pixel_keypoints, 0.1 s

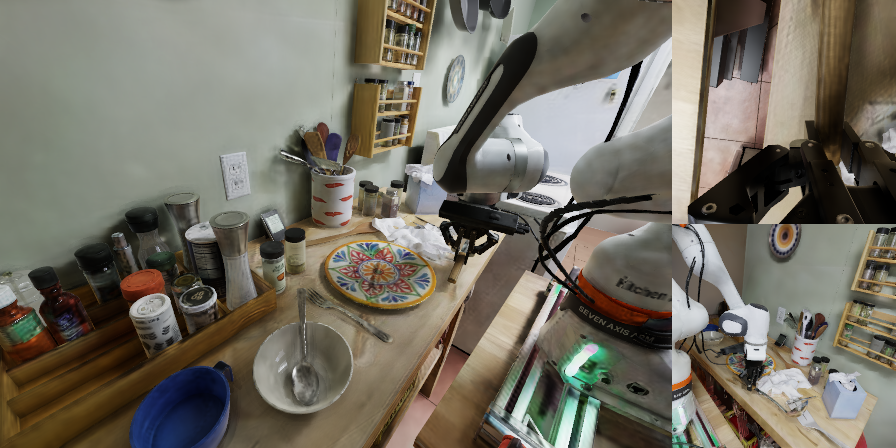R 323 86 685, 2 87 49, -83 -27 49, 20. Camera 408, 4 -89 -46

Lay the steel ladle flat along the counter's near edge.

R630497518624559521613554509
